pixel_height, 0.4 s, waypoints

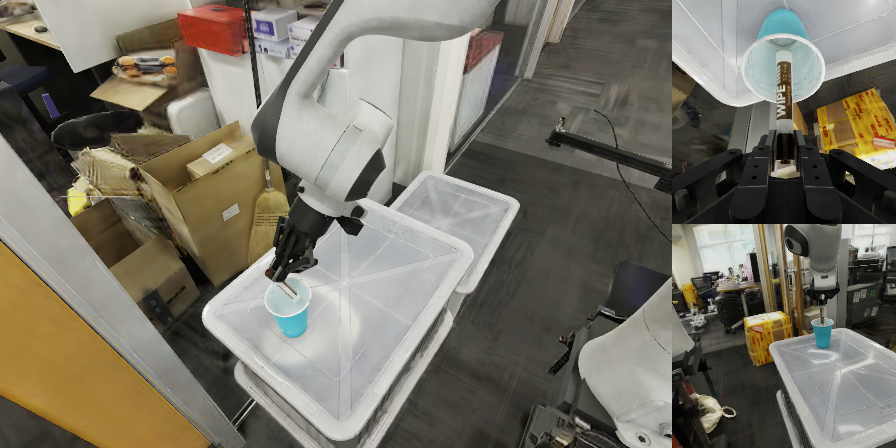R -132 514 413, -54 79 -28, 46 -1 -89, 16. Camera 722, -4 70 72, 100 5 0

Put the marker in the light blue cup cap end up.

R282282164501500501484
